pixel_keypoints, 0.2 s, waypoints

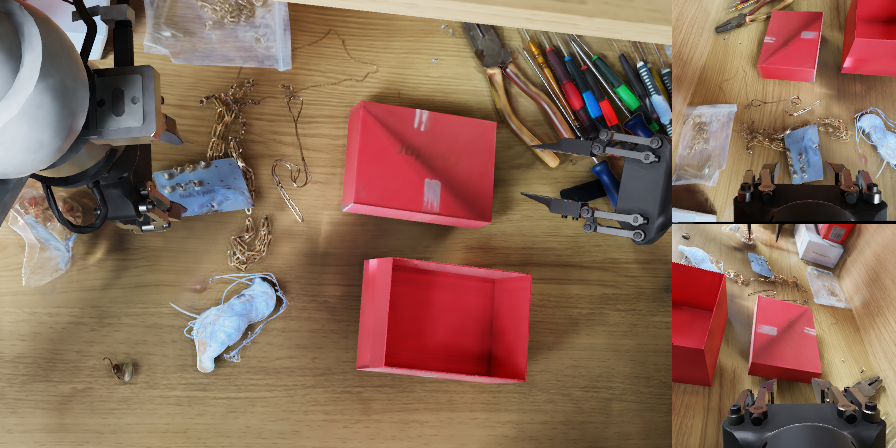R 179 -46 907, -83 -18 53, 16 -98 -8, 42. L -127 -39 815, 22 10 97, 7 99 -12, 55. Camera 859, 26 -21 -94

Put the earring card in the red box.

R835455500694478500706367500 L278382502344495501340348502
